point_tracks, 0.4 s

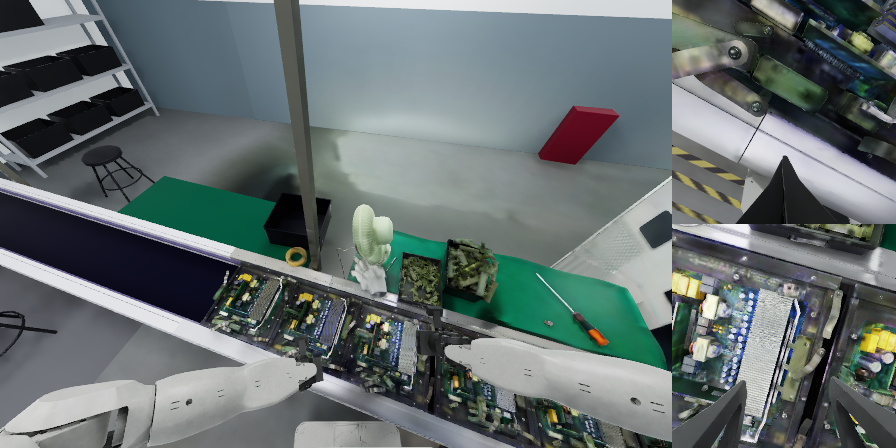R 299 378 771, 2 33 94, 100 3 -3, 60. L -98 501 795, -5 53 85, 98 -15 16, 0. Base. Camera 968, 0 -66 -75
0: (442.3, 345.2, 0.658)
1: (415.0, 338.9, 0.772)
2: (439.5, 340.1, 0.770)
10: (305.0, 372.5, 0.693)
11: (310.1, 371.7, 0.796)
12: (304.2, 373.2, 0.793)
base: (0.000, 0.000, 0.000)

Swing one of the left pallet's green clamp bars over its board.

0: (442.3, 345.2, 0.658)
1: (414.9, 338.9, 0.772)
2: (439.7, 340.1, 0.770)
10: (304.5, 367.0, 0.705)
11: (309.5, 366.3, 0.809)
12: (303.7, 367.8, 0.806)
